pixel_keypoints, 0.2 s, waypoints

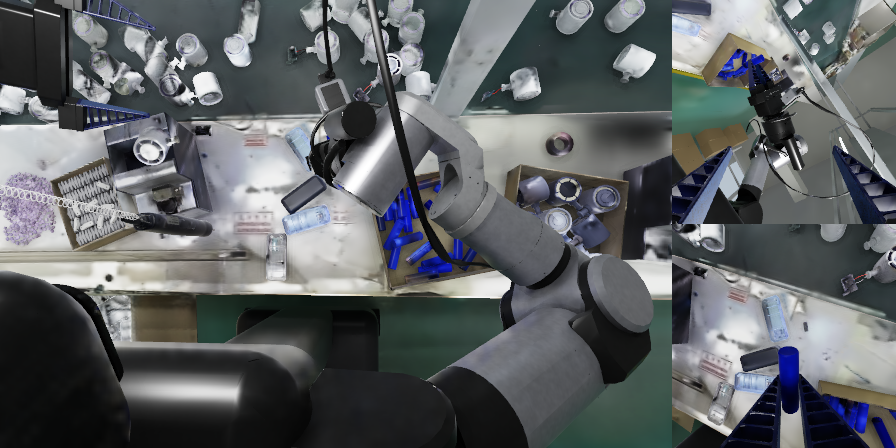R 2 -124 692, -23 -23 95, 92 -36 14, 19. L -234 -186 483, 90 7 43, 28 -85 -45, 103. Camera 855, -6 -10 -99

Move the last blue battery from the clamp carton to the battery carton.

R569445562548450563557443557 L189236500313190498307349502
